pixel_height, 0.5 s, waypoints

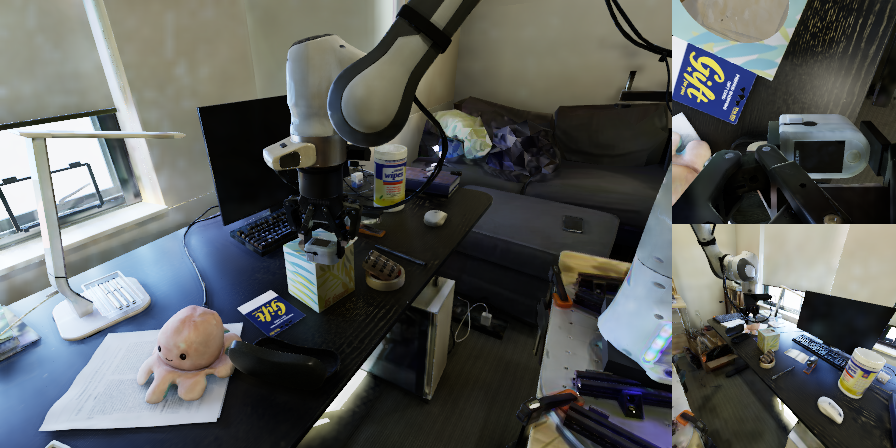R -37 334 569, -1 100 0, 93 1 -36, 60. Camera 519, -2 44 90, 100 5 0

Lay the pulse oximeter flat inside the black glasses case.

R300280163500496498460
